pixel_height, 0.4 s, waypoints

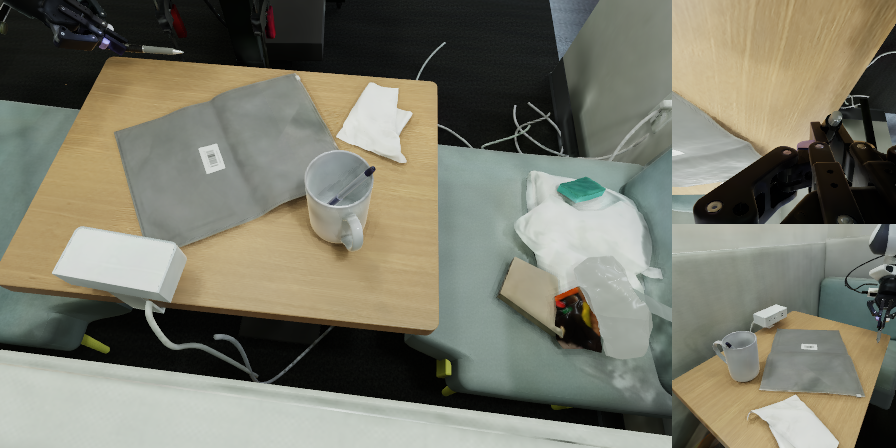R -386 486 610, 66 75 3, -1 -3 100, 11. Camera 552, 0 89 46, 100 0 0

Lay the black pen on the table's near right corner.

R124066019497495493489
